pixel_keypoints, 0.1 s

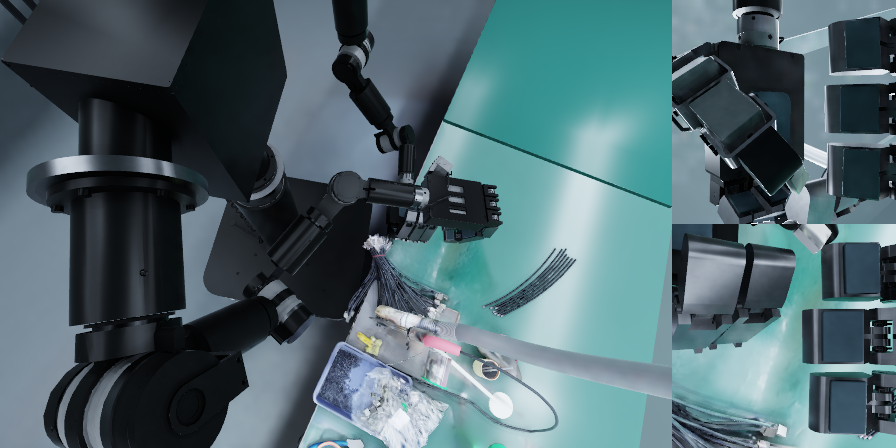R 273 -34 782, -13 30 95, -72 -68 12, 11, tips -111 -70 127, -94 -92 117, -65 -103 117, -43 -122 111. L 263 -27 797, 30 -17 -94, -66 68 -33, 26, tips -112 69 129, -97 98 125, -75 118 126, -51 135 118. Base. Camera 920, 0 -32 -95

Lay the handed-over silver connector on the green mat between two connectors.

R635451500613485501605475500t500500500i500500500m500500500 L579496490600492491609477487t500500500i500499500m500500500r500500500 B500500500
